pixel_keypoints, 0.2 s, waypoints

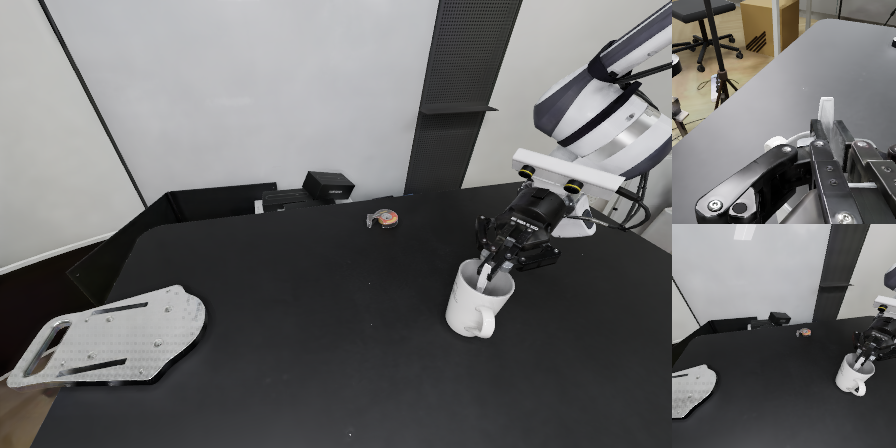R 241 73 433, -71 65 -27, -65 -46 61, 12. Camera 475, 0 -79 -62

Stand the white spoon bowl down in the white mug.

R691497503658578516646567500
